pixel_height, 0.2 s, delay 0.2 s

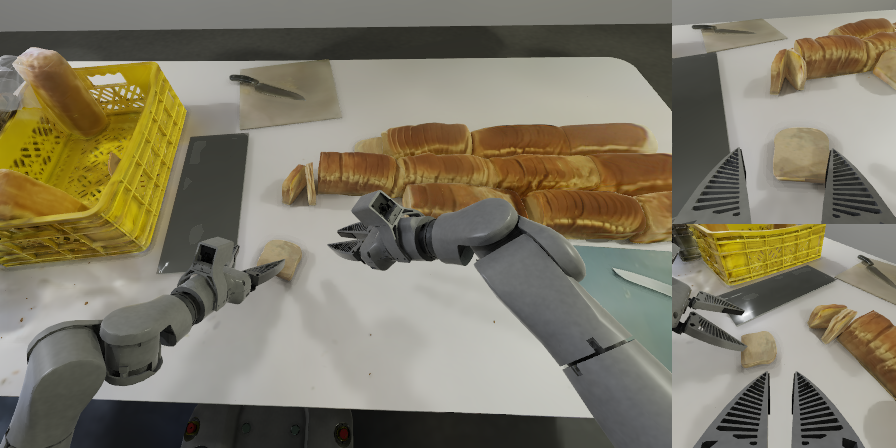R -8 570 299, -59 72 37, 53 0 85, 31. L -201 643 296, 23 70 68, 95 -1 -32, 110. Camera 721, -2 86 51, 100 3 0

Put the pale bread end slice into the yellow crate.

R338241151500500501501 L268259070500501501502
